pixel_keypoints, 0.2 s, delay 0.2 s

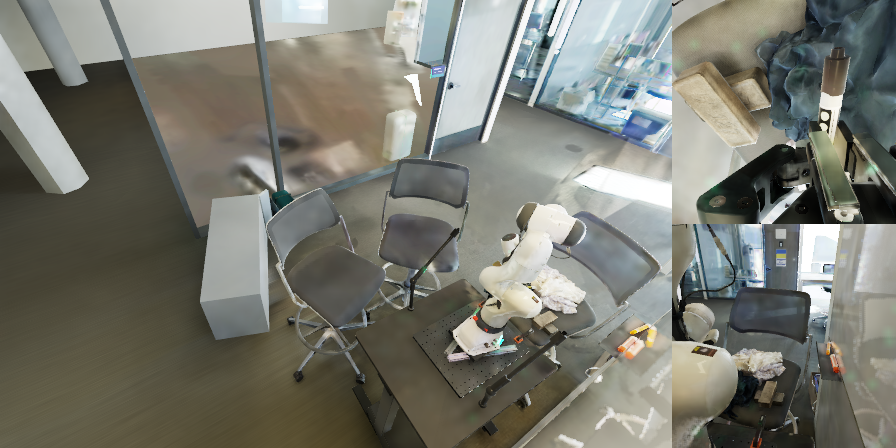R 998 337 1709, 44 80 41, 5 -47 88, 15. Camera 1484, 0 -75 -66

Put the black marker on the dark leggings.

R669570537674597538673594530
